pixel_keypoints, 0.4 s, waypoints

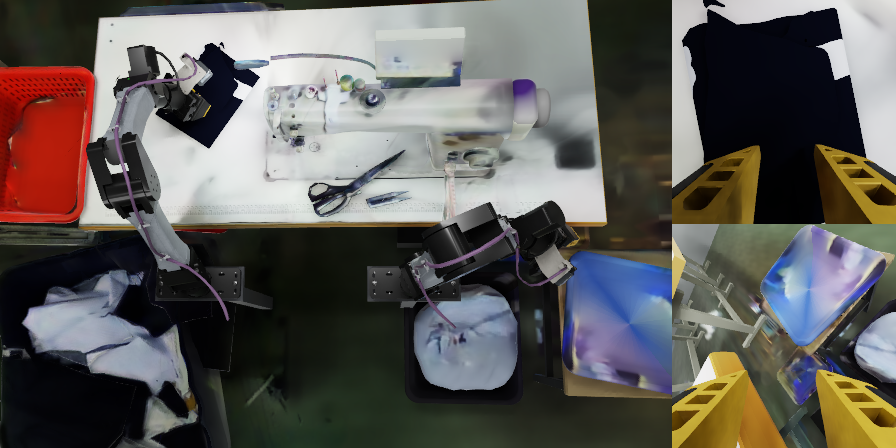R 508 61 1336, 78 25 57, -56 68 48, 56. L -336 -305 1441, 41 -14 90, 71 67 -22, 43. Camera 1679, -9 -19 -98

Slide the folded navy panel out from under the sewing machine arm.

R689520492736521487710558490 L330308499370323499355301498
